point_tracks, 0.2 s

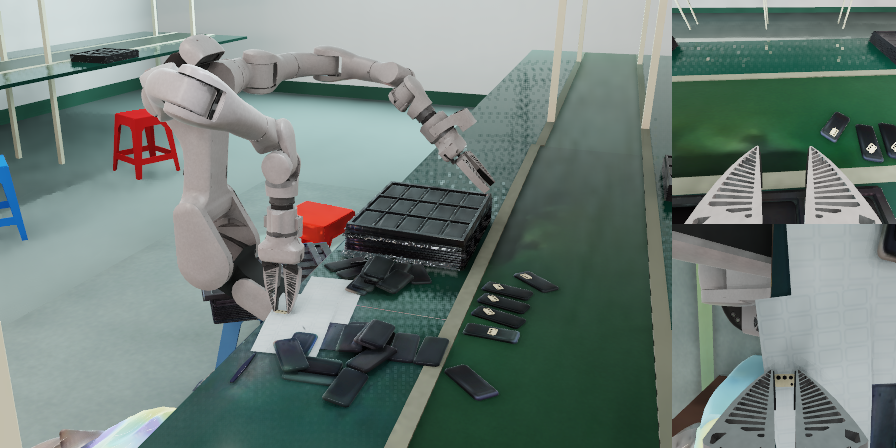R -125 191 1748, -2 96 27, 96 9 -26, 26. L 417 -112 2071, 65 76 -2, -39 32 -86, 60. Camera 799, 0 -94 -34
0: (282.4, 256.9, 1.716)
1: (273.3, 304.6, 1.754)
2: (291.8, 306.9, 1.742)
10: (458.0, 151.0, 2.073)
11: (483.3, 187.7, 2.036)
12: (489.6, 179.9, 2.105)

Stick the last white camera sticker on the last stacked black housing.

0: (282.1, 256.5, 1.724)
1: (272.2, 305.1, 1.754)
2: (289.2, 307.3, 1.743)
10: (458.0, 151.0, 2.073)
11: (483.3, 187.7, 2.036)
12: (489.7, 179.8, 2.105)
